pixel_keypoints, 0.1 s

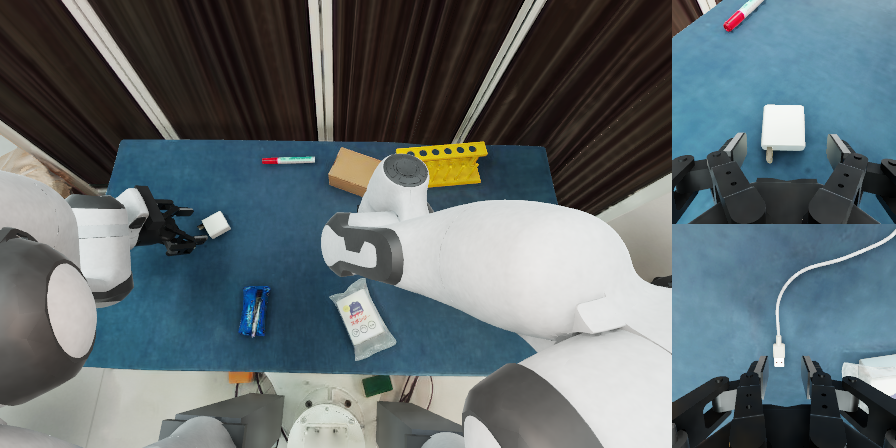R 67 46 860, -12 39 91, 26 90 -35, 30. L -330 4 867, 54 -3 84, 53 78 -32, 71. Camera 879, 0 -36 -93

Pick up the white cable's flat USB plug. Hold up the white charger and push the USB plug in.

R539500510524514510531548507 L312506510369526509353481509
